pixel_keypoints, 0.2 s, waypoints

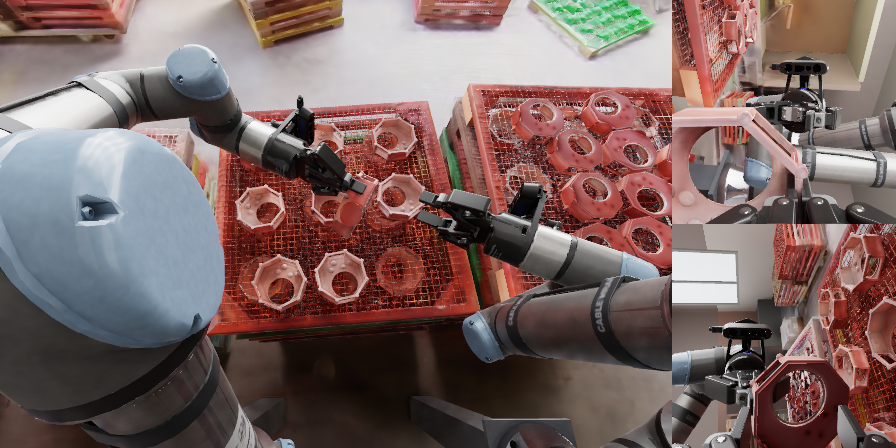R 154 -30 562, -85 -37 37, 16 48 86, 63. L 38 -62 553, 89 43 -13, 7 -43 -90, 5. Camera 762, 1 -39 -92

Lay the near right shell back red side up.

R619519535556461524553493516 L440391509494408446497421436
